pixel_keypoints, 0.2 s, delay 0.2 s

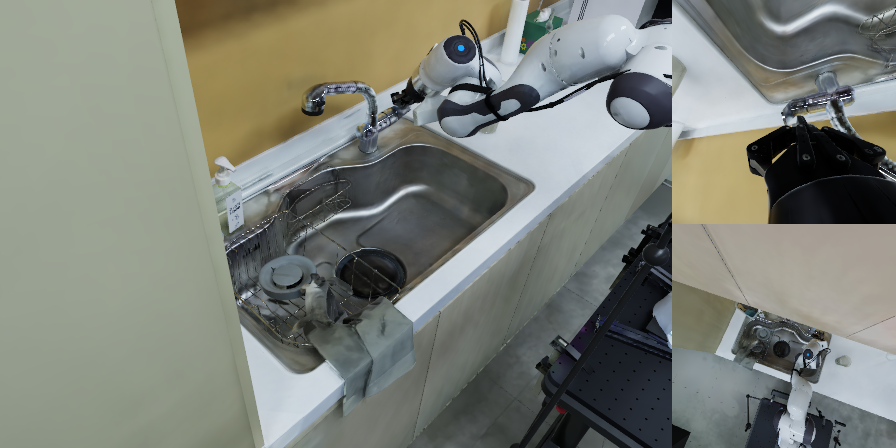R 185 -327 1454, -23 13 96, -94 24 -26, 0. Camera 1169, 0 -73 -68

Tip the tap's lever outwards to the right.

R585298511570321510567323511
